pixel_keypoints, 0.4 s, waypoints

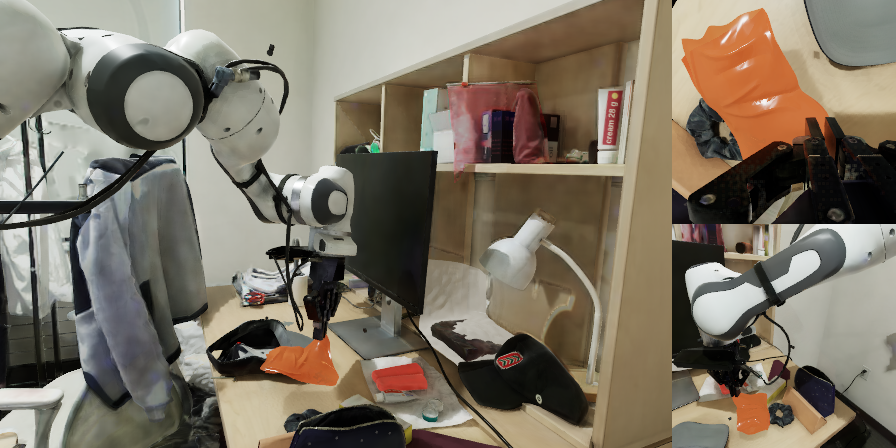R -34 229 845, -10 99 -3, 43 7 90, 9. Camera 472, 2 -99 -14

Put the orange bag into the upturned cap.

R446555612443631632445628621
